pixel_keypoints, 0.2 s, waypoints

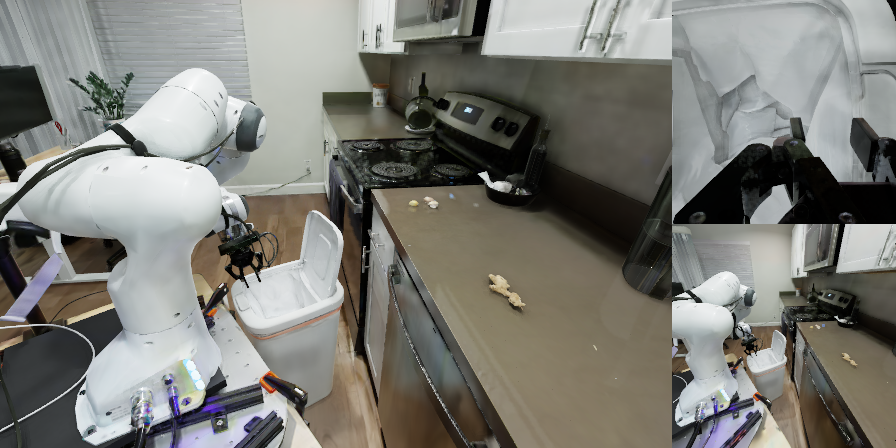R -297 206 1163, 33 92 20, -87 39 -32, 39. Camera 458, 0 -88 -47

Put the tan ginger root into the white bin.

R414515482437557484412570468
